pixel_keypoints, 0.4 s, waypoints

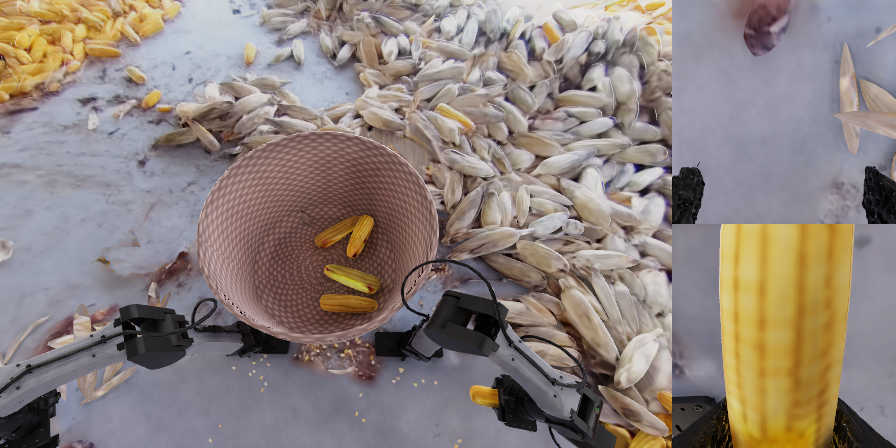R 401 436 718, -7 45 89, -17 87 -46, 42. L -593 416 599, -23 61 76, -48 -75 46, 78. Camera 954, -2 -51 -86

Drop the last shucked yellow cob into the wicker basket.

R717678467682655471681667506 L182789500217763498218833503
